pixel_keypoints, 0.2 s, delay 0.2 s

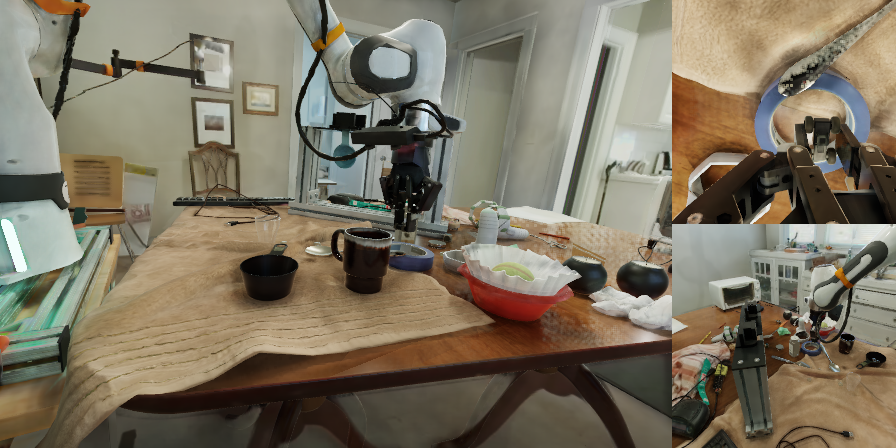R 133 0 640, -5 98 20, -58 -19 79, 24. Camera 210, 8 -97 -22

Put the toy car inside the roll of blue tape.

R580415508576509526568506496
